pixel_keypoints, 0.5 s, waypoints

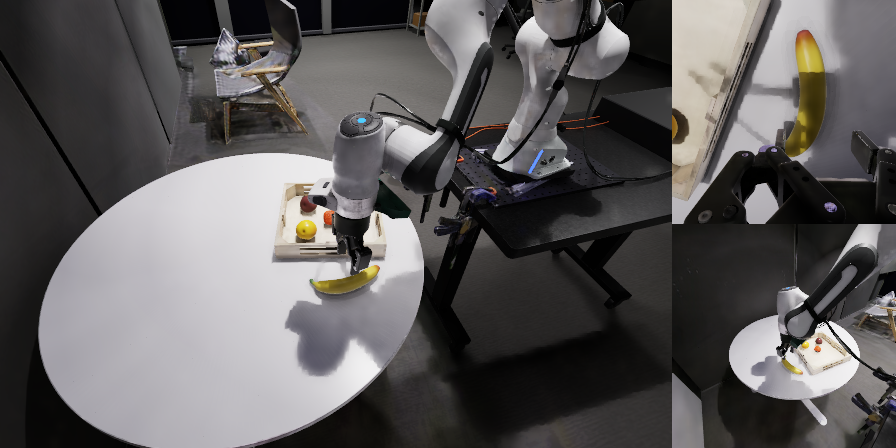R 28 86 780, -3 73 68, 43 63 -65, 61. Camera 701, 0 -73 -68

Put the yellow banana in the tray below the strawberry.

R512544579504573573517612570
